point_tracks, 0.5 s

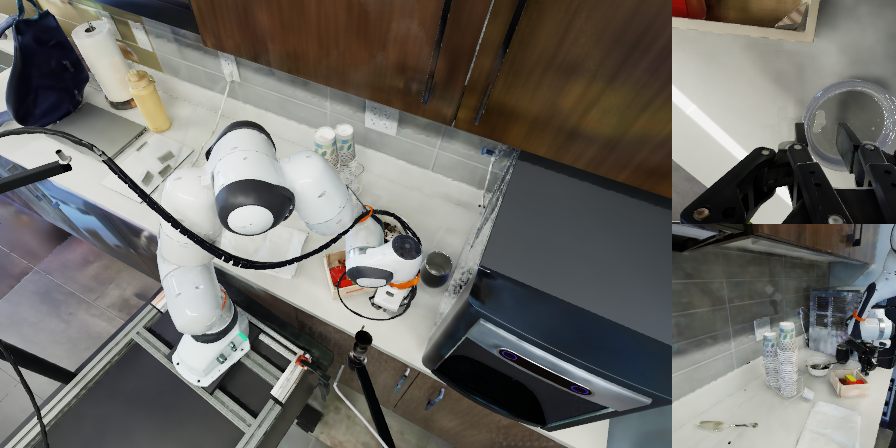R 158 243 1146, 0 57 82, 94 -28 19, 30. Camera 1106, 0 -57 -82
0: (394.1, 288.6, 1.047)
1: (381.3, 308.5, 1.141)
2: (396.7, 303.2, 1.150)

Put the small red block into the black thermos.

0: (375.7, 265.8, 1.007)
1: (359.8, 289.3, 1.099)
2: (383.9, 282.5, 1.112)
